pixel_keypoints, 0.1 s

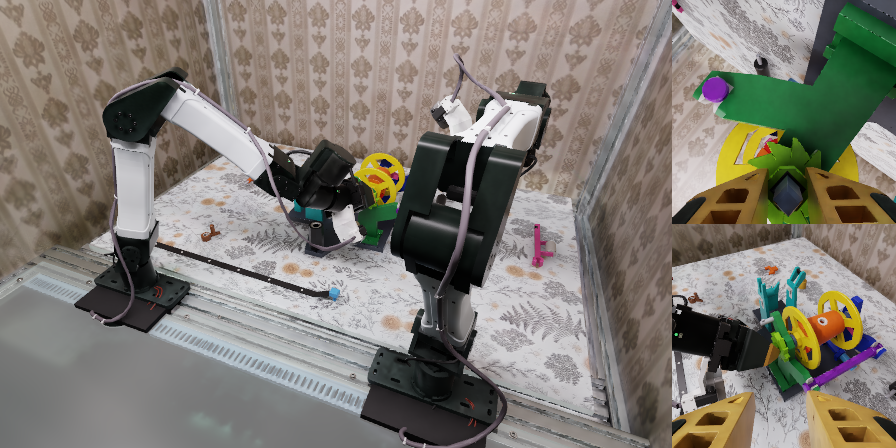R 164 -115 725, -57 -3 82, 76 -38 52, 27. L 63 -49 878, 63 5 78, -75 33 58, 20. Camera 598, 0 -82 -58

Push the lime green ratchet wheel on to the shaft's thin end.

R646396500579414498598400502 L494454507524462501531457514
